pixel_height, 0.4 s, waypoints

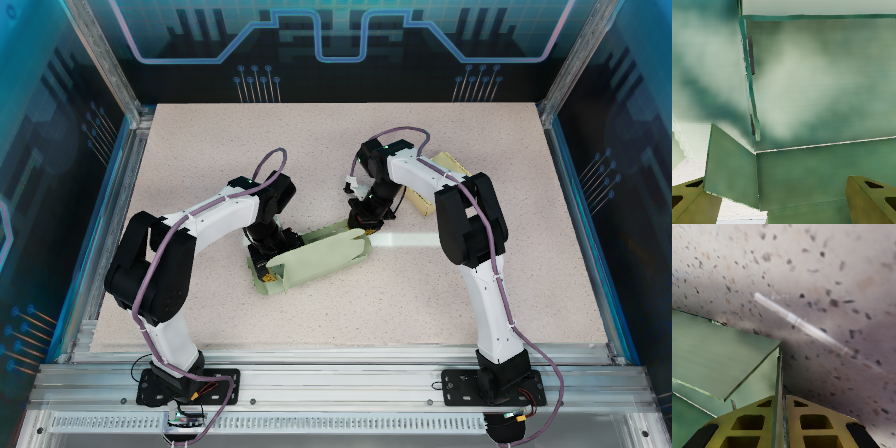R 47 929 512, -40 87 -28, 82 48 32, 1. L -108 896 406, 26 95 -19, 90 -17 40, 63. Camera 946, 0 86 50, 100 0 0

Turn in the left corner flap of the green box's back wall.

R357234017501500501499 L290264047504502498501
